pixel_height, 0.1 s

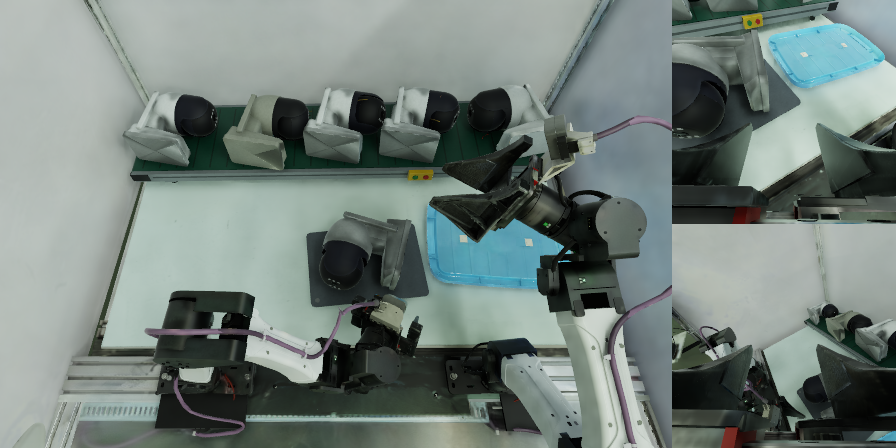R 147 487 351, -86 -25 44, 36 32 88, 86. L 104 853 292, 48 20 86, 88 -7 -47, 86. Camera 951, -2 86 51, 100 2 0

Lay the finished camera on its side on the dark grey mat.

R449183464500500500501 L398313096498503499501
